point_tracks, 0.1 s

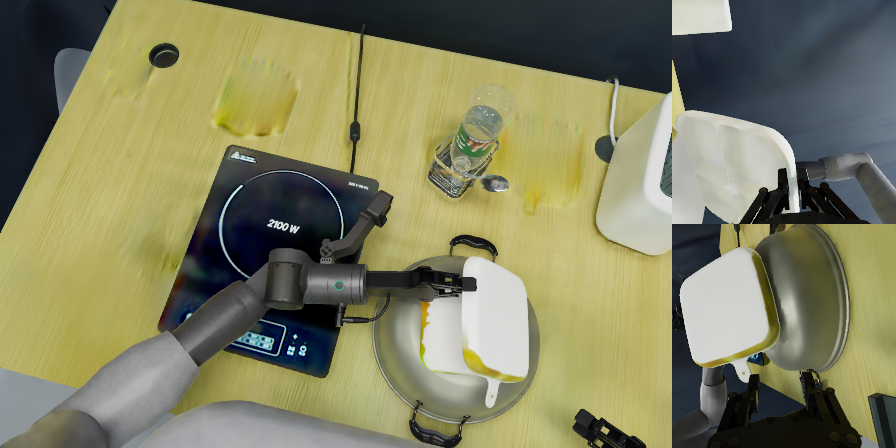R 335 269 705, -67 -47 58, 28 57 77, 40. L 178 82 697, 98 0 -21, -20 -36 -91, 9. Camera 884, 0 -36 -93
0: (678.6, 492.8, 0.635)
1: (587.3, 418.1, 0.682)
2: (583.1, 430.5, 0.728)
10: (380.4, 283.8, 0.722)
11: (470.8, 282.9, 0.684)
12: (470.0, 288.5, 0.710)

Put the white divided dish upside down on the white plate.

0: (678.6, 492.7, 0.635)
1: (587.2, 418.1, 0.682)
2: (583.1, 430.4, 0.728)
10: (359.5, 285.5, 0.739)
11: (447.5, 286.2, 0.707)
12: (445.0, 292.9, 0.741)
